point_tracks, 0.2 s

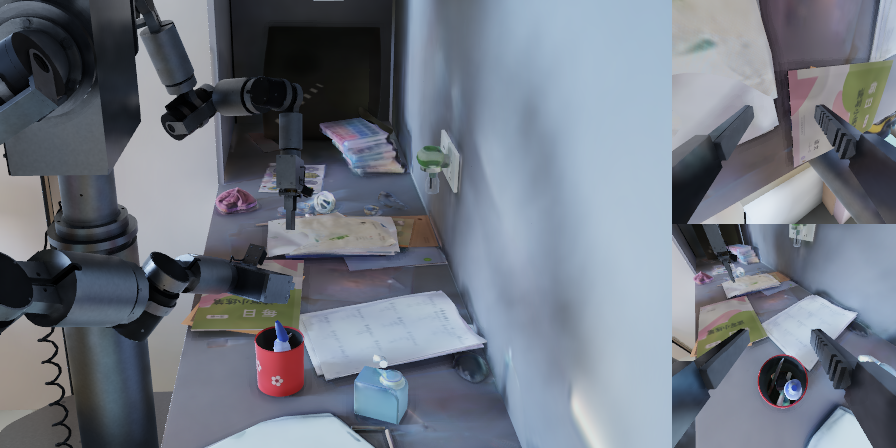R -101 94 1313, 42 11 90, 88 19 -43, 50. L -103 1 1821, 0 100 -2, -9 -2 -100, 53. Camera 818, 0 -92 -40
0: (235.2, 278.4, 1.204)
1: (256.0, 277.3, 1.328)
2: (292.7, 286.6, 1.298)
10: (290.6, 171.2, 1.823)
11: (288.2, 223.9, 1.784)
12: (292.8, 224.5, 1.857)

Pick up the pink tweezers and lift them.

0: (235.2, 278.3, 1.204)
1: (256.0, 277.3, 1.328)
2: (292.6, 286.6, 1.298)
10: (296.6, 164.5, 1.917)
11: (298.5, 216.9, 1.907)
12: (294.9, 211.2, 1.976)
